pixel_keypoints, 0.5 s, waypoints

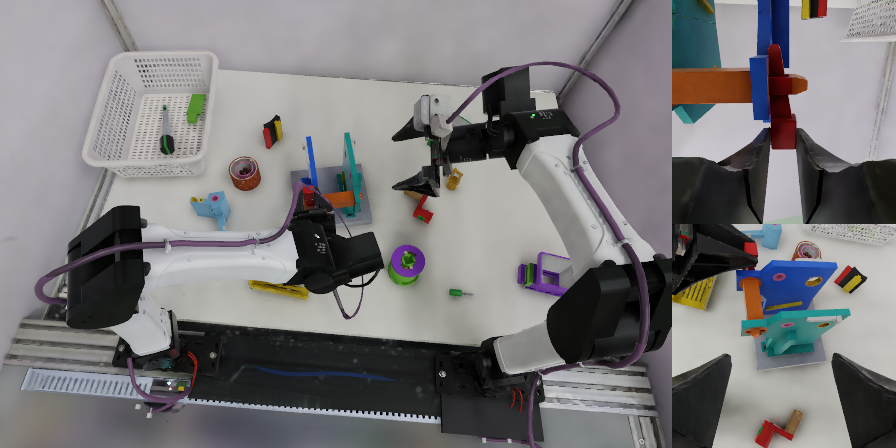R 108 -109 709, -93 6 37, 3 -97 22, 85. L -49 -50 751, -14 -53 83, -99 12 -9, 20. Camera 829, 1 -46 -89

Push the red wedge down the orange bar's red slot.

R634394499562451499562362501 L481515501457464501490459503
